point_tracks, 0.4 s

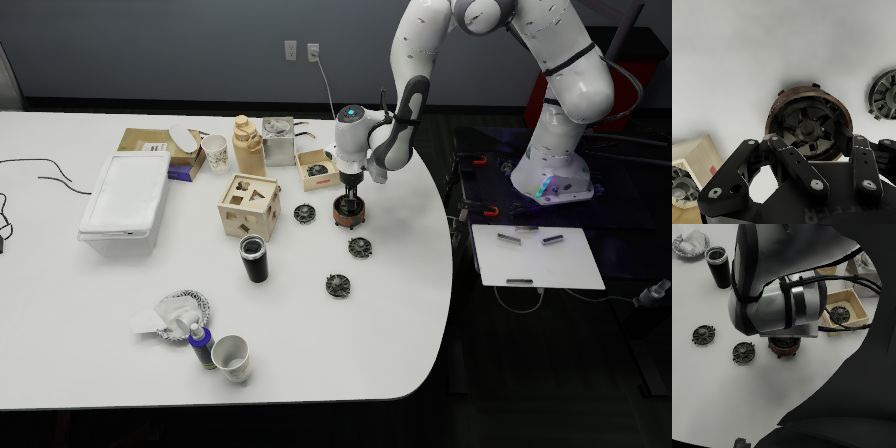R 48 -64 1445, 3 63 77, -4 77 -63, 59. Camera 1140, 0 -64 -77
0: (351.4, 176.1, 1.352)
1: (351.6, 194.3, 1.470)
2: (351.2, 213.2, 1.420)

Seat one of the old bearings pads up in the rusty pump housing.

0: (349.8, 177.7, 1.357)
1: (349.5, 200.5, 1.461)
2: (349.3, 209.7, 1.437)
